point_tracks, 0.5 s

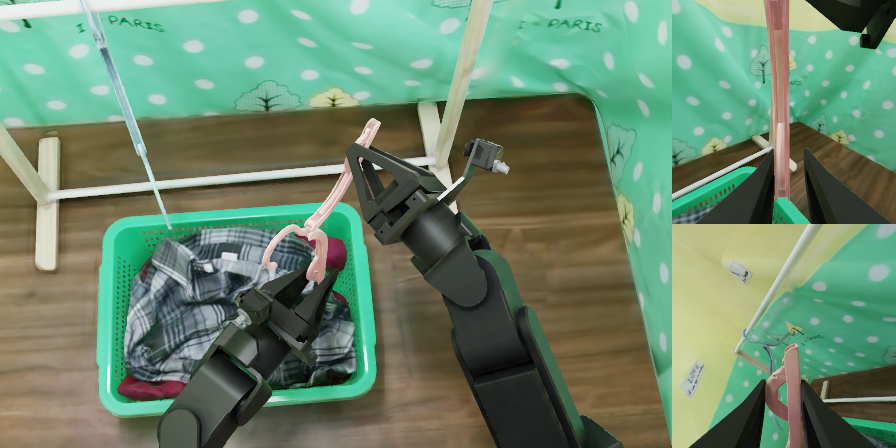R 28 -69 848, -64 -73 25, 41 -5 91, 27. L -15 55 953, 62 -74 25, 78 53 -34, 21. Camera 1156, 0 -39 -92
0: (442.3, 243.0, 0.818)
1: (354.2, 155.3, 0.827)
2: (371.9, 156.5, 0.869)
10: (254.8, 355.0, 0.923)
11: (336.6, 282.6, 0.946)
12: (308.6, 262.7, 0.960)

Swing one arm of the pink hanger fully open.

0: (442.6, 242.8, 0.817)
1: (360.0, 154.9, 0.837)
2: (367.5, 155.3, 0.856)
10: (235.3, 366.4, 0.903)
11: (319.5, 292.6, 0.929)
12: (290.5, 271.8, 0.942)
